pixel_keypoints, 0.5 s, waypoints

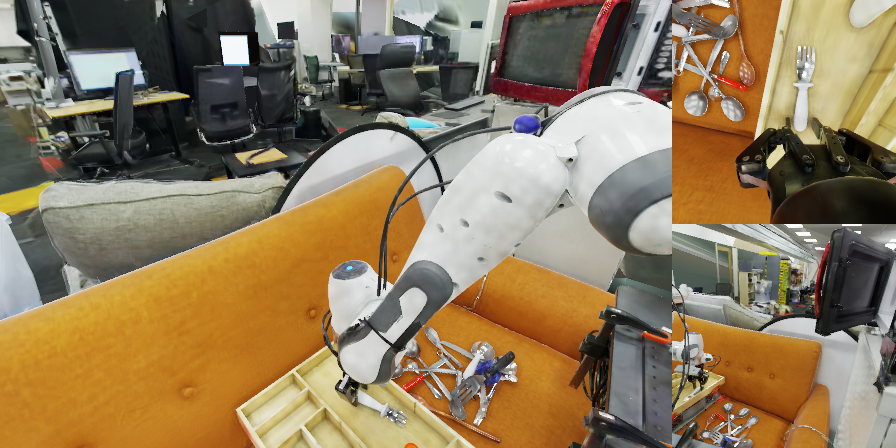R 52 387 766, 8 88 46, -56 42 -71, 42. Camera 848, -3 -87 -49

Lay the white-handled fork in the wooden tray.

R520681478531719486513758473
